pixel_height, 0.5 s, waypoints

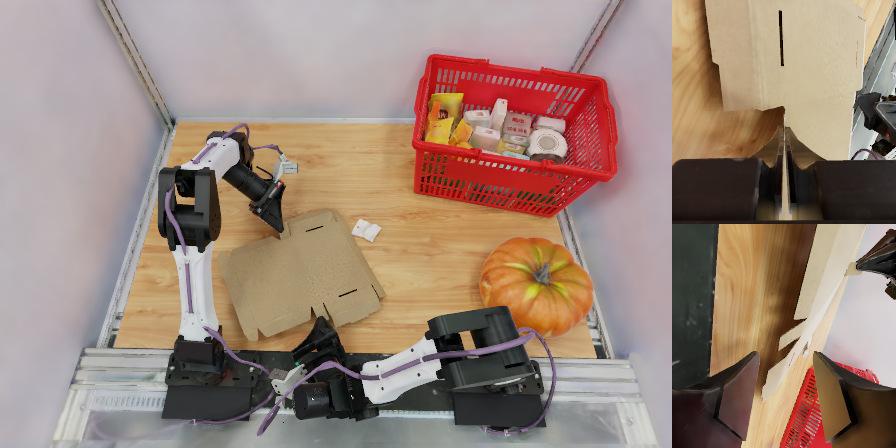R -44 898 243, -44 50 75, -21 -87 45, 54. L -152 884 507, 70 65 -29, 42 -71 -57, 1. Camera 952, -1 87 50, 100 2 0

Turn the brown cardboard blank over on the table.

R322333052499500499499 L281225070501500500499
